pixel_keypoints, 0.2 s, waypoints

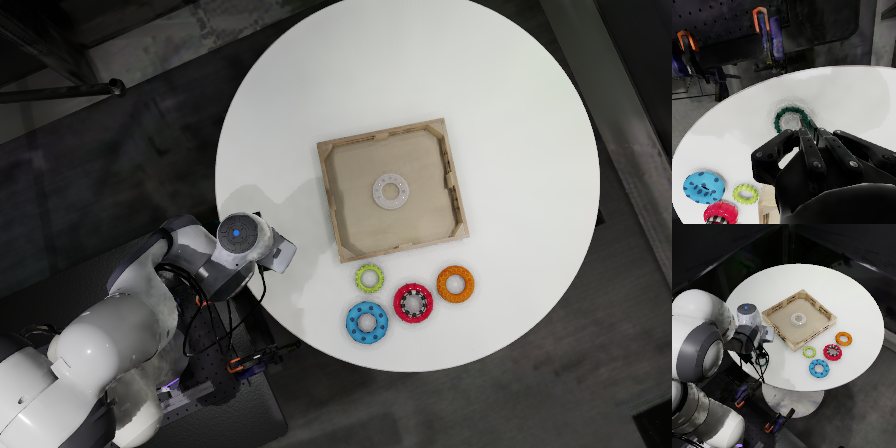R -164 45 1361, 1 7 100, -25 -96 7, 12. Camera 1387, 0 -7 -100

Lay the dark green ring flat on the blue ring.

R421526482428536484426523484
